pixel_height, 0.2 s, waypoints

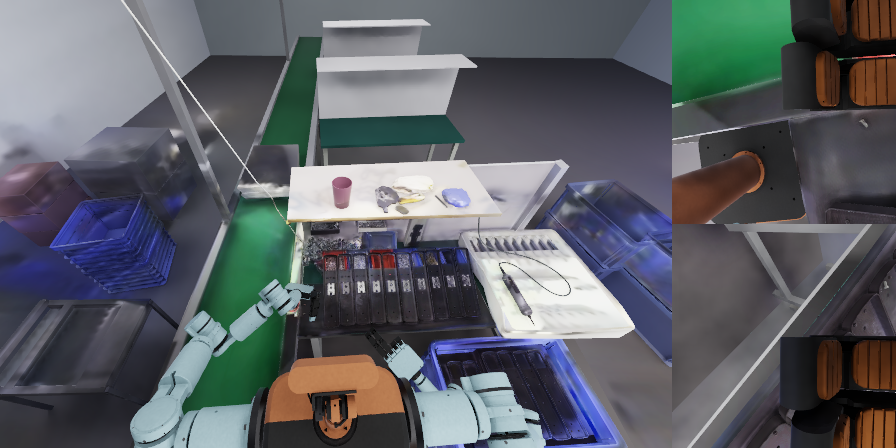R 202 1175 366, -5 89 44, 31 44 -85, 145, tips -79 -43 124, -126 -204 92, -100 -217 87, -14 -82 62, 5 -92 53. L -130 1082 510, -5 75 -66, -30 62 72, 141, tips -81 50 120, -117 209 88, -89 217 88, -12 83 62, 8 91 52. Camera 1219, 0 73 69, 100 0 0

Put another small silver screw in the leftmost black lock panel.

R386354044500500500501t500500500i500500500m500500500l500500500 L308313127500498500499t500501500i500500500m500499501r500500500l500500501
